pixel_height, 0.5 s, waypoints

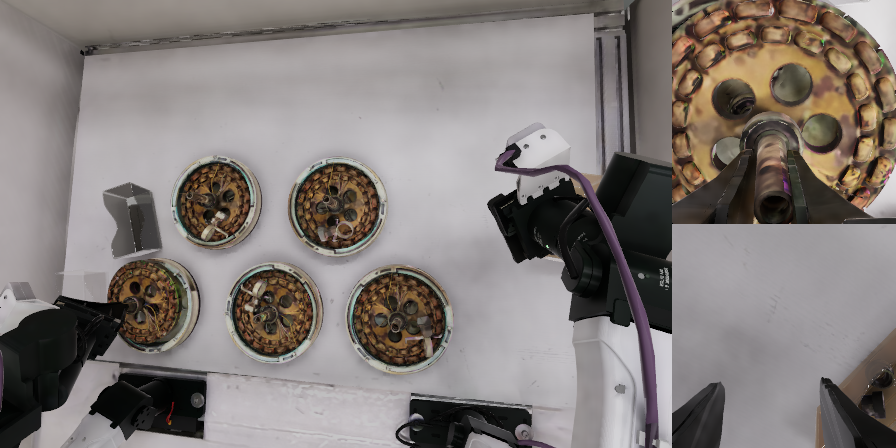R 154 554 58, -29 83 47, 86 1 51, 45. L -501 555 -93, -40 78 49, 65 -14 75, 14. Camera 698, -19 98 9, 98 19 0

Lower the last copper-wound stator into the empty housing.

R516215145500500500501 L113313144498500502486
